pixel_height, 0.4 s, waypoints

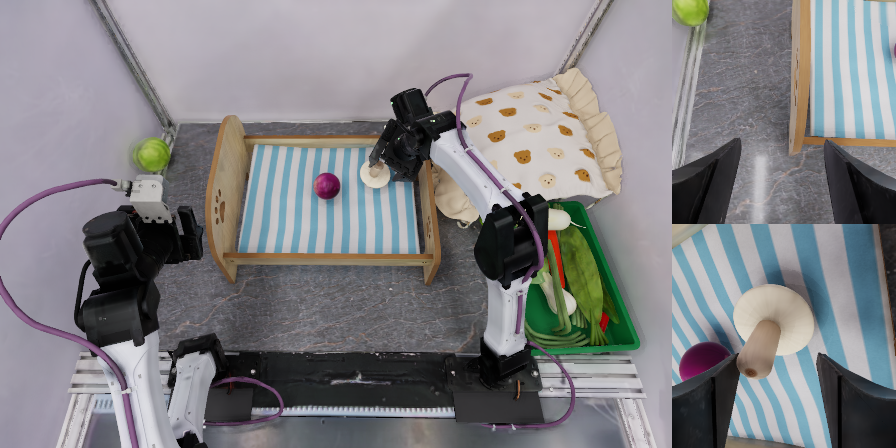R 97 785 602, -21 86 47, 86 39 -34, 63. L -306 648 366, 1 44 90, 100 0 -2, 67. Camera 949, -2 87 50, 100 3 0

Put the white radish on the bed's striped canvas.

R396166204500489494509 L179229301500500500501
